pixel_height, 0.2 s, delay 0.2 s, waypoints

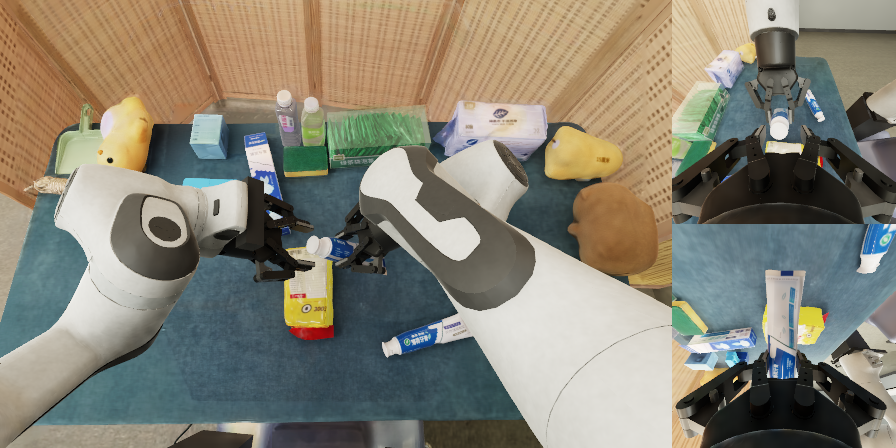R 19 654 197, -59 80 -9, 11 -4 -99, 38. L -47 592 186, 73 69 4, 6 -1 -100, 55. Camera 831, 1 93 35, 100 -1 0

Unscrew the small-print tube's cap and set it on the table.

R344250177500500499462 L312245219501500503501
